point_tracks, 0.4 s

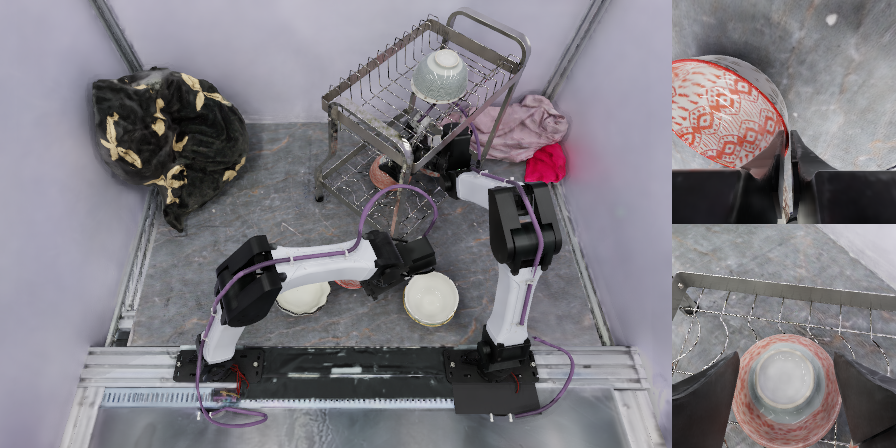R 146 -181 1055, -79 -36 51, 58 -71 40, 77. L 73 141 944, 5 20 98, 48 85 -20, 4. Camera 954, -3 -50 -87
0: (432.2, 168.8, 0.994)
1: (381.3, 167.8, 1.035)
2: (400.6, 144.2, 1.074)
10: (368.3, 280.5, 0.826)
11: (369.2, 287.8, 0.941)
12: (364.2, 279.0, 0.946)

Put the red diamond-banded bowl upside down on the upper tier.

0: (434.3, 170.1, 0.994)
1: (382.9, 167.0, 1.029)
2: (402.4, 143.2, 1.068)
10: (368.4, 272.9, 0.806)
11: (368.7, 279.1, 0.923)
12: (364.7, 271.3, 0.926)
